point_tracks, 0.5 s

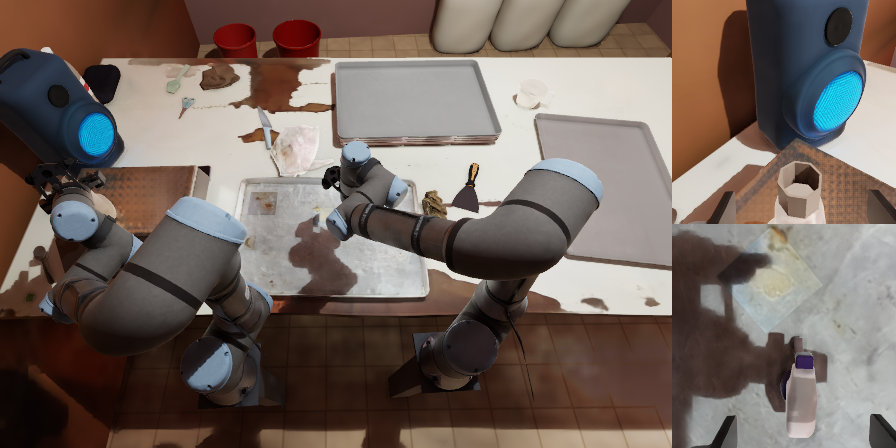R 49 -24 1149, 0 50 87, 66 -66 37, 88. L -701 -106 928, -57 -34 75, 76 -56 33, 88. Camera 1069, 0 -49 -87
0: (352.4, 196.1, 1.045)
1: (340.3, 227.4, 1.129)
2: (361.1, 206.3, 1.169)
10: (73.3, 196.9, 0.839)
11: (93.0, 174.1, 0.946)
12: (52.1, 195.0, 0.911)

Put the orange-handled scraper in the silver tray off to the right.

0: (354.0, 189.9, 1.020)
1: (340.1, 221.2, 1.107)
2: (364.2, 202.1, 1.143)
10: (54.9, 185.5, 0.790)
11: (86.4, 168.1, 0.907)
12: (42.3, 187.3, 0.875)
